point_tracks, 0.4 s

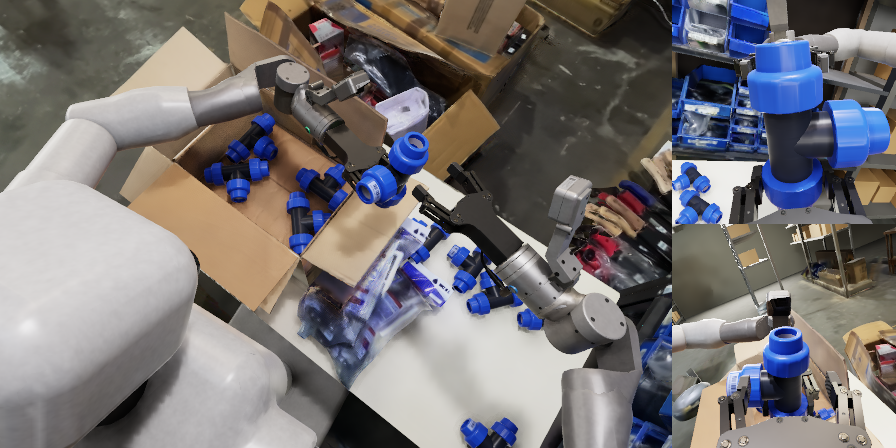R 144 -60 576, -63 -73 27, 74 -46 49, 71. L 85 -60 667, 65 71 -28, -73 48 -49, 55. Camera 1058, 0 -35 -94
0: (501.3, 245.1, 0.544)
1: (417.5, 195.3, 0.554)
2: (457.9, 168.8, 0.599)
10: (340.1, 139.4, 0.701)
11: (372.3, 197.4, 0.649)
12: (403.0, 177.6, 0.686)

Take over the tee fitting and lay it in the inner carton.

0: (501.2, 245.1, 0.544)
1: (417.3, 195.4, 0.554)
2: (458.0, 168.7, 0.599)
10: (308.6, 129.6, 0.747)
11: (336.5, 190.0, 0.765)
12: (349.9, 180.4, 0.777)
